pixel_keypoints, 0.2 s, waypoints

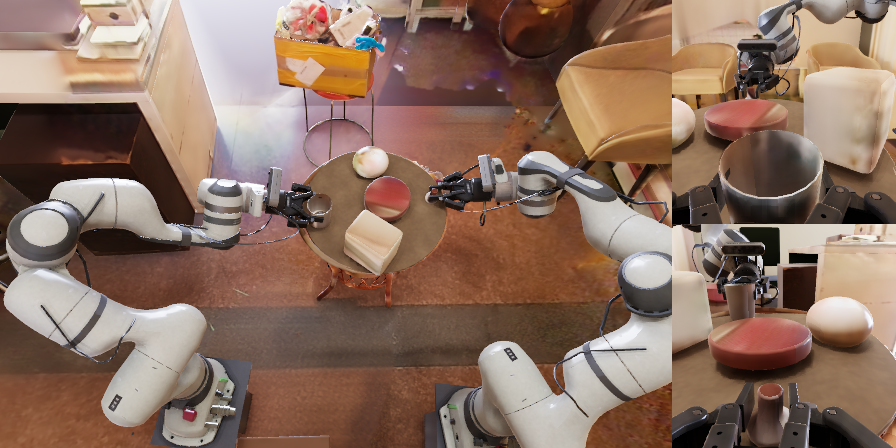R 305 -98 1204, -96 5 26, 9 -86 50, 33. L -41 -45 1149, 98 14 16, -4 86 -50, 71. Camera 1568, 2 -50 -86

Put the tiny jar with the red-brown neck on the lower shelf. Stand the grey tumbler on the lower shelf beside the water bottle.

R640447490599454497598446484 L445465489485485499485463481
